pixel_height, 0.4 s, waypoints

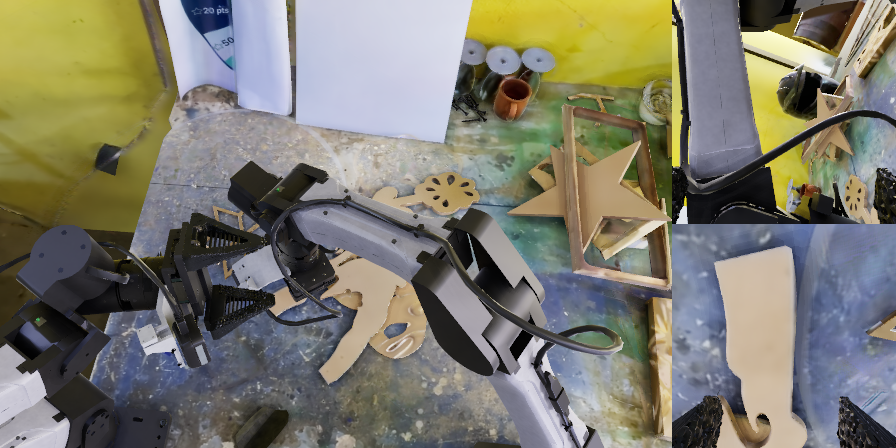R -54 792 336, -3 100 4, -48 -5 88, 58. L -85 556 239, 100 -2 8, 5 95 -32, 93. Camera 834, 0 88 48, 100 0 0

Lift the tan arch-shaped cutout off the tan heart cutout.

R296278057502499503501 L259274277500500500501
